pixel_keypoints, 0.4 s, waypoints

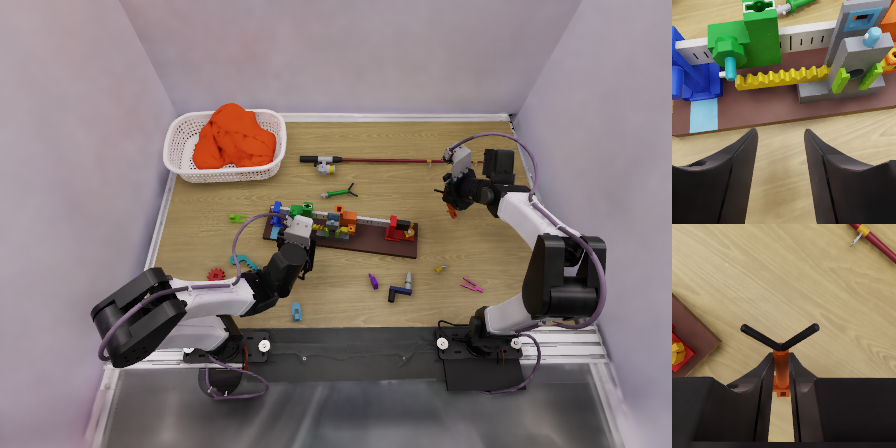R 301 -77 1003, -41 -21 89, 79 -57 23, 11. L -86 51 967, 23 -60 76, 96 25 -10, 41. Camera 938, 1 -49 -87

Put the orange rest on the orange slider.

R626451504585438487590431485 L452577498479531495454522497
